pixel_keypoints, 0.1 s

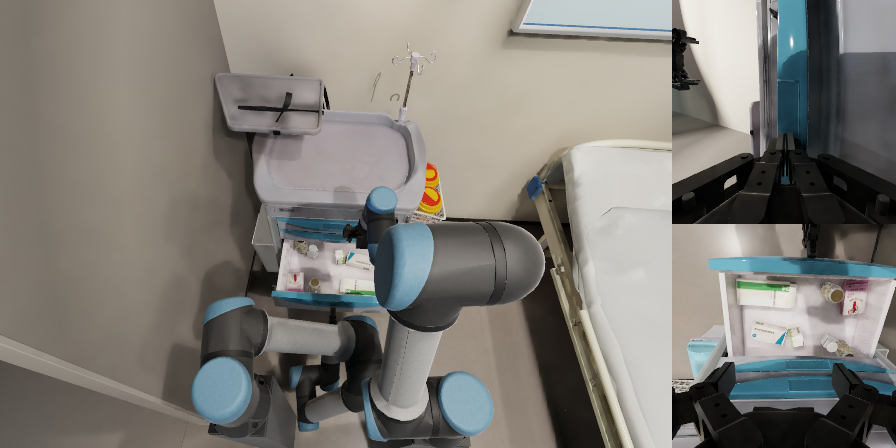R 91 53 1142, -9 40 91, -100 -7 -7, 85. L -11 337 1363, 5 -100 -1, 0 -1 100, 1. Camera 1008, 3 -57 -82

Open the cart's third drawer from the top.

R533503503542526502511522503 L496674499497628495497629503
